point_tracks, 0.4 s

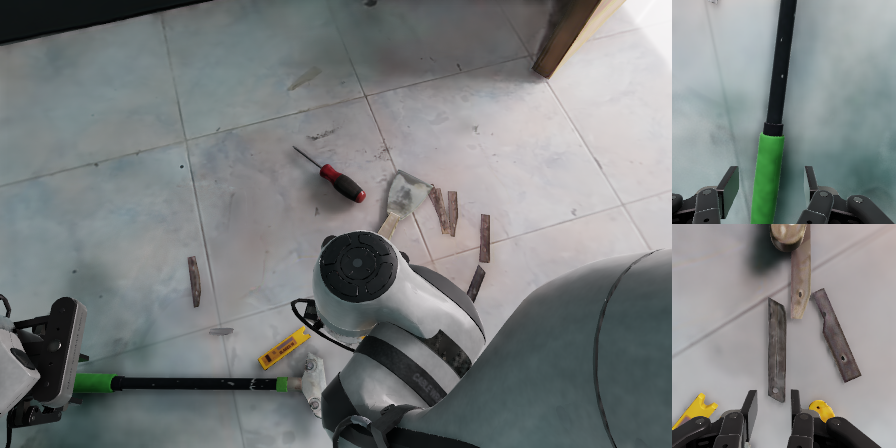R 22 172 701, 1 38 92, 97 23 -10, 31. L -384 231 637, 9 49 87, 11 86 -49, 58. Camera 755, -1 -39 -92
0: (350.9, 315.8, 0.591)
1: (333.9, 325.6, 0.704)
2: (364.6, 333.6, 0.699)
10: (16.7, 363.3, 0.532)
11: (71.1, 408.4, 0.617)
12: (81.0, 353.2, 0.656)

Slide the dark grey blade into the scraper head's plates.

0: (350.9, 315.4, 0.591)
1: (334.2, 325.6, 0.704)
2: (364.9, 333.6, 0.698)
10: (26.8, 364.3, 0.549)
11: (73.8, 409.4, 0.633)
12: (89.2, 355.2, 0.672)
